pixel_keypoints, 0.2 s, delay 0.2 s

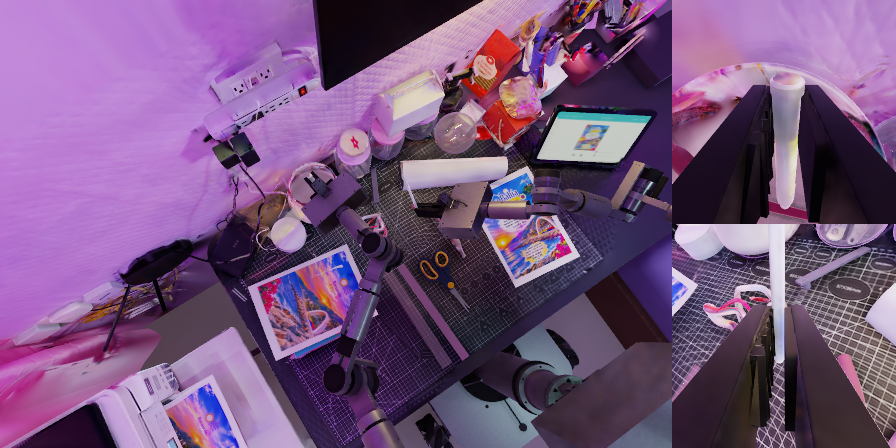R 224 -36 1043, -73 -2 68, 44 -78 45, 5. L -60 -114 1042, -47 -53 71, 75 -66 0, 12. Camera 1151, -1 -19 -98

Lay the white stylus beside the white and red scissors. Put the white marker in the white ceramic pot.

R608488505564489500566482497 L499472526482434524475443523
